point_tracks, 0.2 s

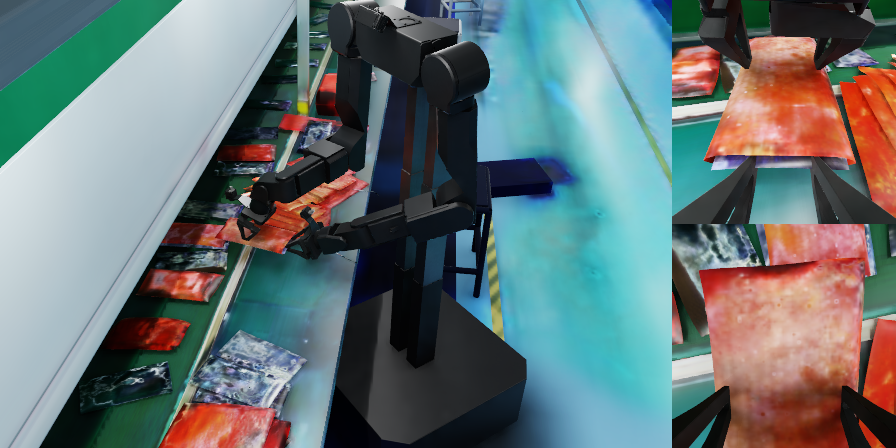R -242 21 1991, -31 73 61, 35 -52 78, 78. L -125 56 1964, -87 13 48, 35 -53 77, 41. Base. Camera 1225, 0 -83 -56
0: (261.9, 200.0, 1.917)
1: (244.3, 240.4, 1.952)
2: (259.3, 222.6, 2.029)
10: (328.5, 238.9, 1.906)
11: (296.3, 237.9, 1.987)
12: (287.7, 249.7, 1.940)
base: (0.000, 0.000, 0.000)

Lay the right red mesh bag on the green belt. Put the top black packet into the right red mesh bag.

0: (261.9, 200.0, 1.917)
1: (247.5, 236.5, 1.969)
2: (256.2, 226.2, 2.013)
10: (328.7, 239.0, 1.906)
11: (296.4, 237.9, 1.987)
12: (287.8, 249.7, 1.940)
